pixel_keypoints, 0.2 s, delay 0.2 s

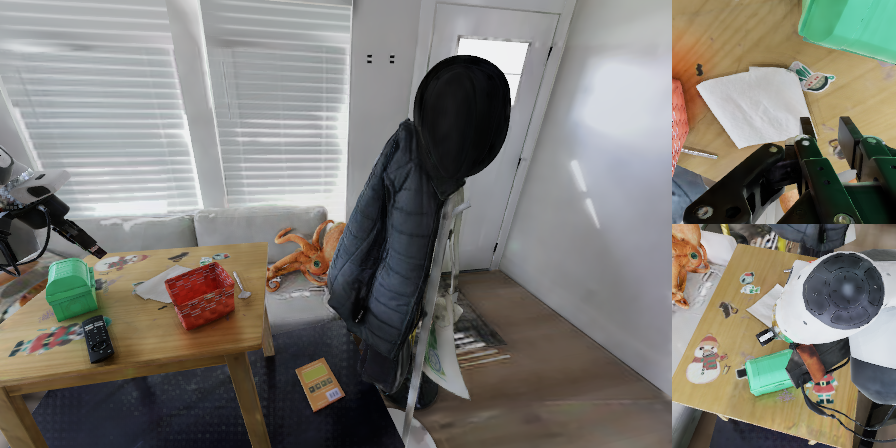R -596 69 673, 25 71 66, -84 -17 51, 24. Camera 478, 1 -92 -39

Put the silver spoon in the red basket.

R261489542300543542290541526
